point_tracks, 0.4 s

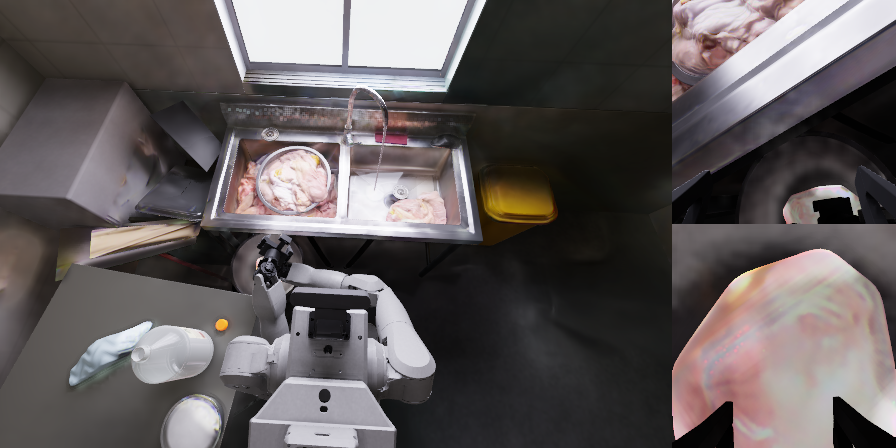R -344 252 1530, -50 11 86, 34 -88 32, 55. L -242 77 1199, 6 -48 87, 81 54 24, 89. Camera 1124, 0 -40 -91
0: (279.5, 271.4, 1.427)
1: (269.2, 277.3, 1.518)
2: (275.0, 264.3, 1.542)
10: (271.3, 259.0, 1.094)
11: (289.7, 249.0, 1.212)
12: (267.5, 235.4, 1.186)

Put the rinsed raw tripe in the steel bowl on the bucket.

0: (280.8, 271.1, 1.413)
1: (270.6, 277.3, 1.505)
2: (276.6, 264.0, 1.529)
